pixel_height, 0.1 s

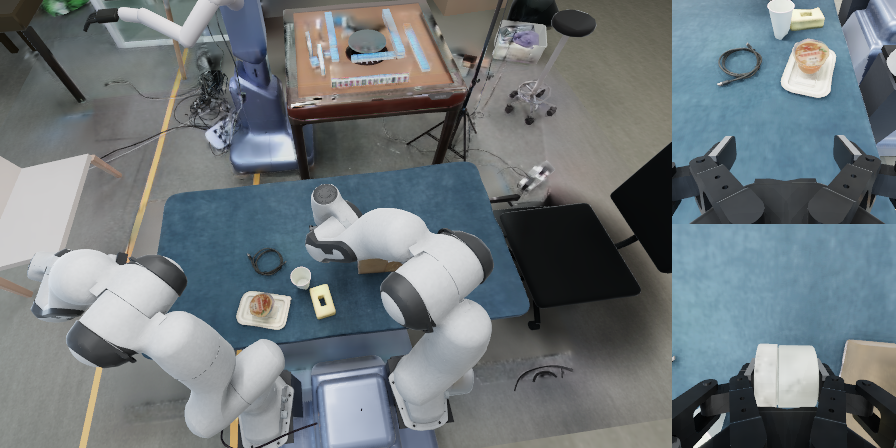R -51 1078 587, 0 99 15, 99 -2 15, 44. L -596 1037 387, 70 71 9, 13 0 -99, 85. Camera 1233, -2 86 50, 100 3 0

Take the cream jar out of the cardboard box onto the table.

R329236116504501500490 L163284197500500500501
